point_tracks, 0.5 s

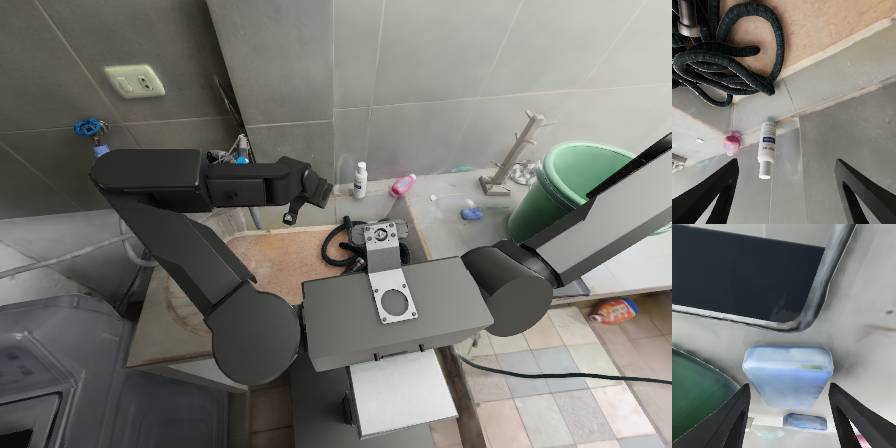R 571 98 865, -3 17 99, -97 25 -7, 60. L -62 -76 750, 18 22 96, -91 -34 25, 75. Base. Camera 781, 0 -59 -81
0: (542.2, 252.0, 0.747)
1: (524.4, 251.4, 0.868)
2: (501.5, 257.7, 0.862)
10: (300.7, 180.9, 0.635)
11: (299.2, 191.7, 0.762)
12: (329.1, 202.3, 0.738)
base: (0.000, 0.000, 0.000)

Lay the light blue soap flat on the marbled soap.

0: (541.4, 253.8, 0.747)
1: (523.6, 253.5, 0.868)
2: (500.4, 259.8, 0.861)
10: (300.7, 180.8, 0.635)
11: (299.2, 191.8, 0.762)
12: (329.0, 202.3, 0.738)
